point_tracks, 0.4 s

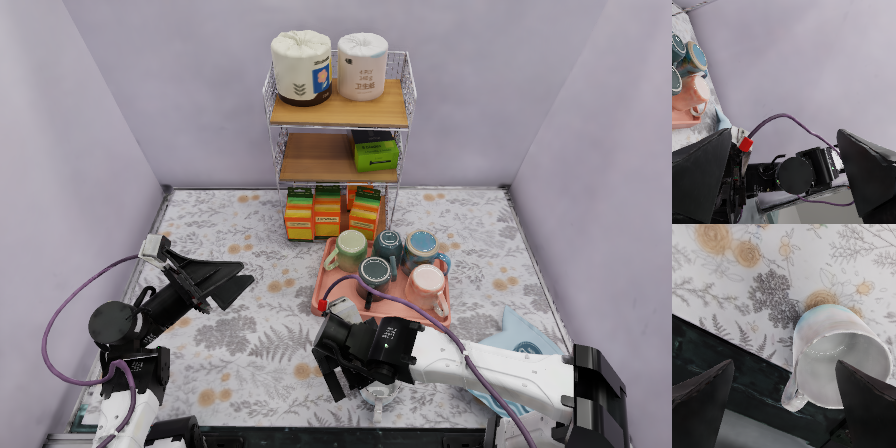R 38 301 720, -21 34 91, 87 -36 34, 82. L -165 83 615, 72 -63 29, 5 -37 -93, 90. Camera 862, 0 -64 -77
0: (373.4, 377.1, 0.610)
1: (332.5, 387.3, 0.703)
2: (376.2, 361.9, 0.737)
10: (180.7, 322.3, 0.581)
11: (232.7, 263.8, 0.564)
12: (245.9, 279.8, 0.667)

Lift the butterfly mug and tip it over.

0: (389.3, 358.1, 0.578)
1: (343.1, 372.7, 0.669)
2: (391.2, 343.6, 0.706)
